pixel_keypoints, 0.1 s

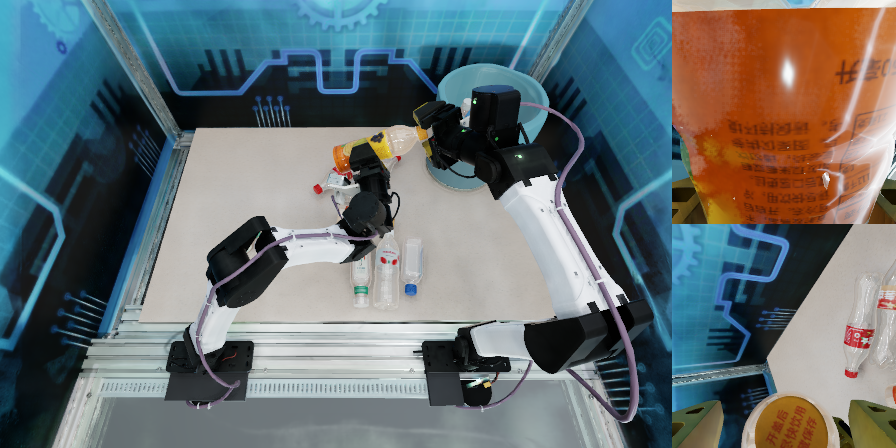R 180 -194 675, -39 -44 81, 41 71 58, 60. L 72 -168 723, -10 -94 31, -42 -25 -87, 54. Camera 852, -1 -50 -86

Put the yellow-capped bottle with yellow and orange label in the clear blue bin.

R627382500581337503591383497 L539462500529383526534393476
